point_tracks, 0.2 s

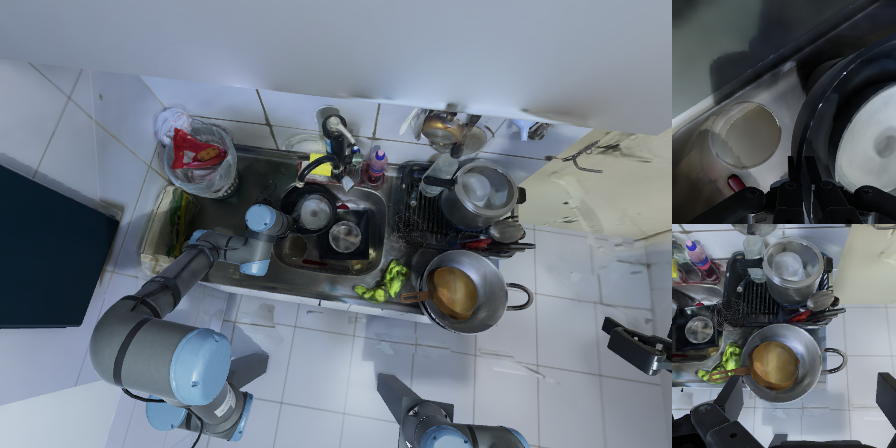R 437 149 486, 5 -21 98, 99 11 -3, 88. L -157 19 1202, 16 12 98, 63 -77 -1, 6. Camera 1312, 0 -29 -96
0: (727.1, 381.9, 0.369)
1: (599.5, 322.0, 0.487)
2: (675.0, 330.9, 0.484)
10: (281.8, 225.5, 1.084)
11: (294.7, 226.6, 1.202)
12: (290.1, 232.2, 1.202)

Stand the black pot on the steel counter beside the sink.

0: (726.9, 381.9, 0.369)
1: (599.4, 322.0, 0.488)
2: (674.9, 330.9, 0.485)
10: (278.5, 223.1, 1.040)
11: (292.8, 223.3, 1.157)
12: (289.2, 227.9, 1.158)
